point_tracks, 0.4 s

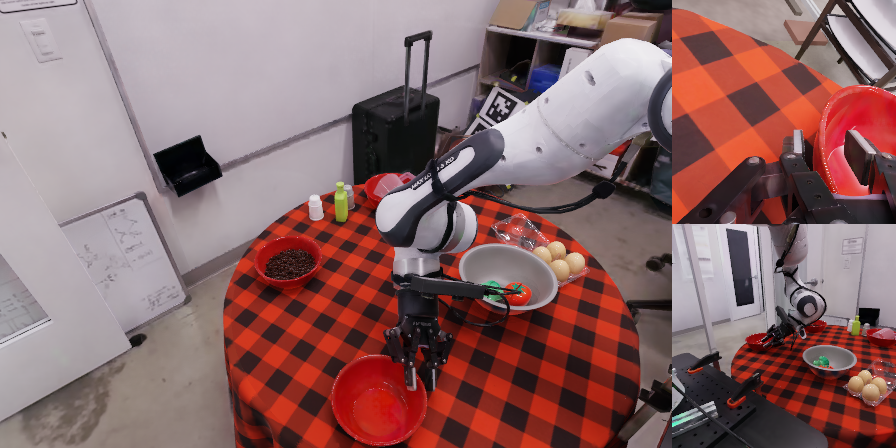R 146 279 695, -3 94 -33, -93 -15 -35, 31. Camera 709, -5 -79 -62
0: (417.6, 314.6, 0.735)
1: (432.9, 385.1, 0.704)
2: (407.7, 384.9, 0.686)

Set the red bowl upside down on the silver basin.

0: (417.7, 314.9, 0.734)
1: (425.7, 385.5, 0.697)
2: (415.8, 385.5, 0.690)
